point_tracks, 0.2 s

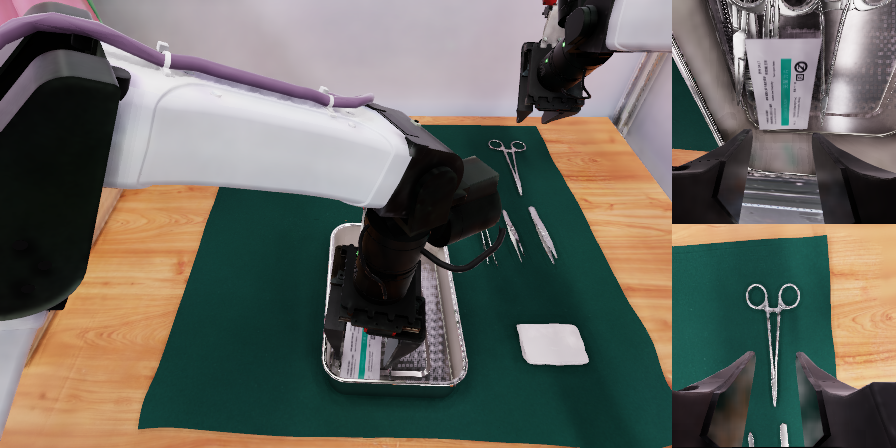R 322 -180 721, 9 1 100, 99 8 -9, 35. L 32 142 498, -9 63 77, 99 15 -1, 50. Camera 494, -1 -71 -70
0: (564.2, 90.8, 0.602)
1: (515.9, 112.9, 0.724)
2: (550.4, 114.7, 0.719)
10: (383.4, 296.1, 0.406)
11: (395.4, 354.5, 0.498)
12: (334.1, 345.0, 0.498)

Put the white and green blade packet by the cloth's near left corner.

0: (564.1, 91.5, 0.602)
1: (516.0, 113.4, 0.724)
2: (550.2, 115.2, 0.719)
10: (382.4, 299.4, 0.409)
11: (395.6, 356.1, 0.502)
12: (333.7, 346.7, 0.503)
